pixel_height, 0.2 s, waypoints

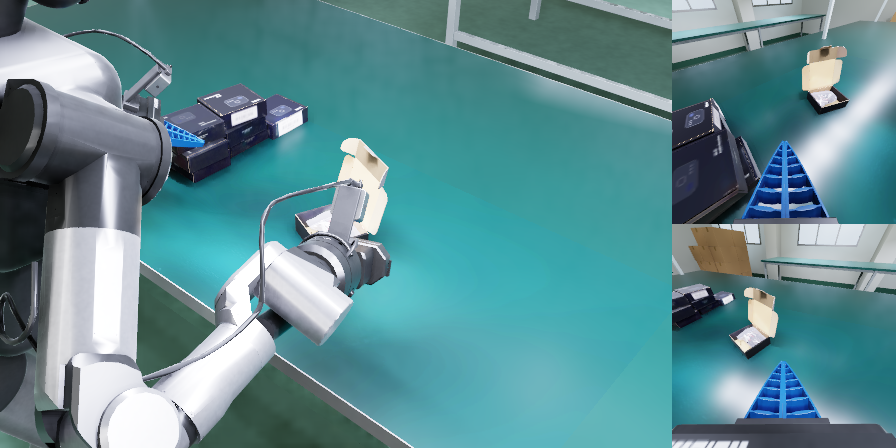R 40 742 924, 31 44 84, 94 -2 -34, 0. L -250 747 1236, 88 44 15, 16 2 -99, 0. Camera 878, 0 60 80, 100 0 0

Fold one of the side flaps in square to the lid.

R372241127496497502500 L232144124500512504500
